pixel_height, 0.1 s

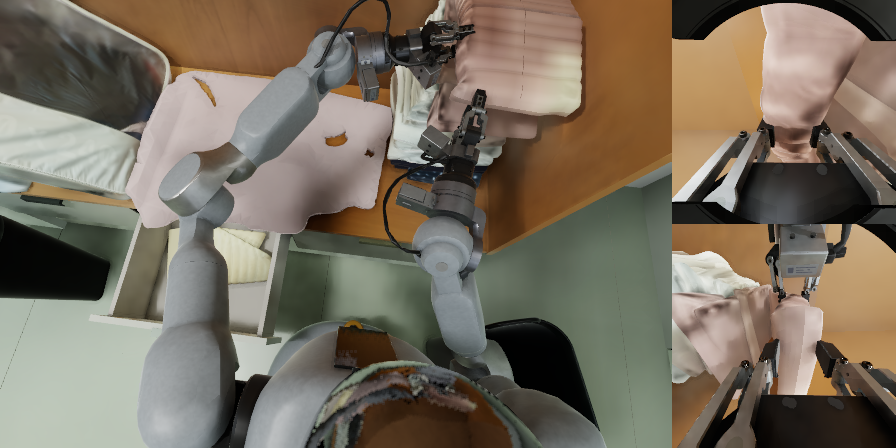R 258 528 417, 29 -8 95, -3 -100 -8, 44. L 276 516 535, 99 -5 12, 4 100 6, 35. Camera 1280, 0 95 30, 100 0 0

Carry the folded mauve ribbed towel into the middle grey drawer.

R476093760500500500456 L480036773500500500465
